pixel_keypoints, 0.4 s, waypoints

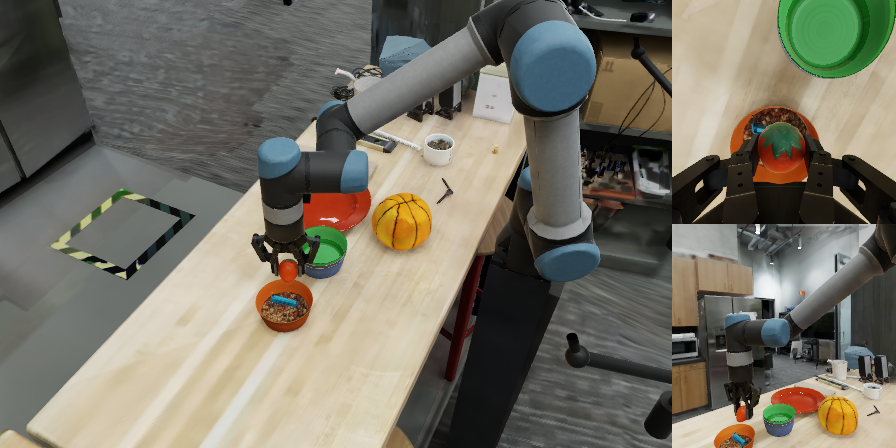R -97 90 1275, 1 73 68, 100 3 -5, 39. Camera 1051, 0 -73 -68

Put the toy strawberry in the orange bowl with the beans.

R445541488445602488454603490
